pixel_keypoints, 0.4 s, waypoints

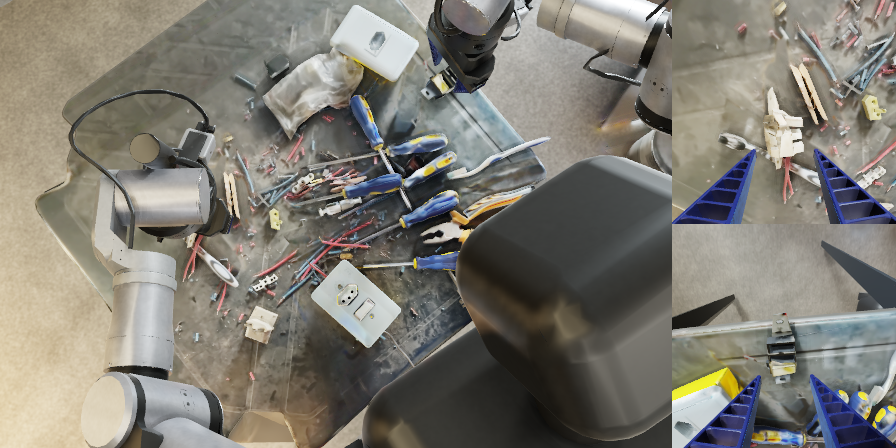R 173 -231 1289, 0 19 98, 55 82 -16, 51. L -205 -12 1246, 5 2 100, 96 27 -5, 59. Camera 1276, 0 -19 -98

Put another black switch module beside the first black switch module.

R623234506597252506626310505 L345484500391500500338477500
